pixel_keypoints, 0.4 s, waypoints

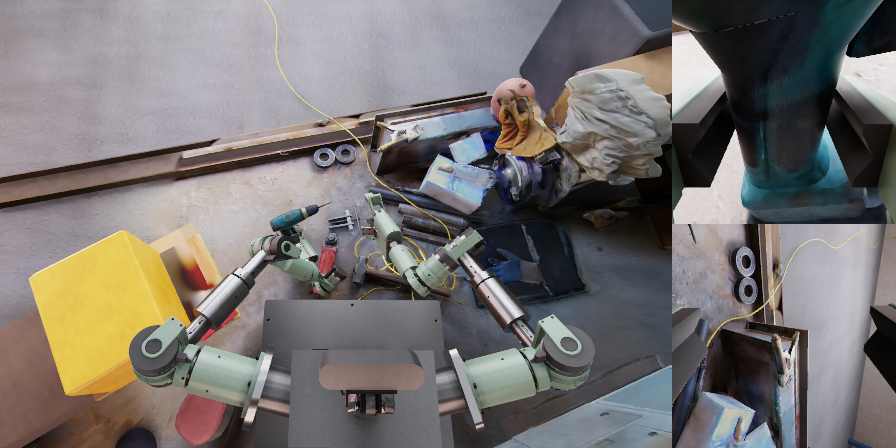R 95 -47 1074, -26 -54 80, -9 -81 -58, 71. L -201 20 1473, -48 -62 62, 88 -30 37, 42. Camera 1491, 1 -36 -93

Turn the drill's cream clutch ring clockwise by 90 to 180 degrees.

R546511502532498504531455499 L462537503452507498448509508
